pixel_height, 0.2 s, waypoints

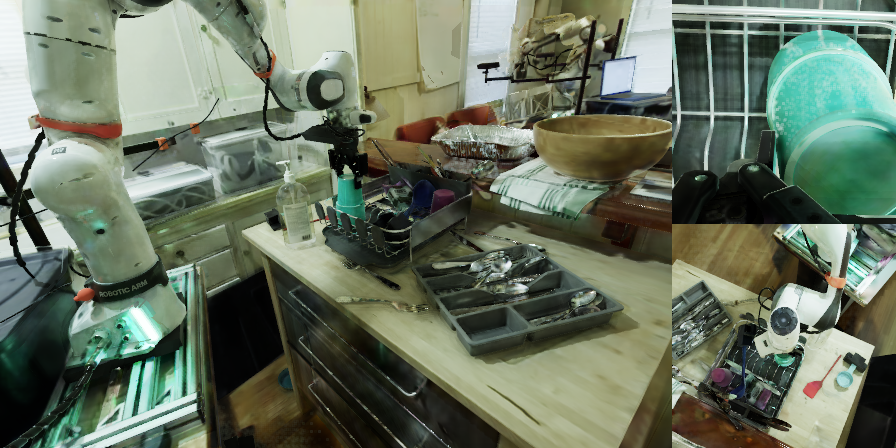R 7 314 919, -1 100 0, -64 0 77, 68. Camera 490, -4 43 90, 99 10 0

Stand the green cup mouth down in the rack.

R349188167500501499465
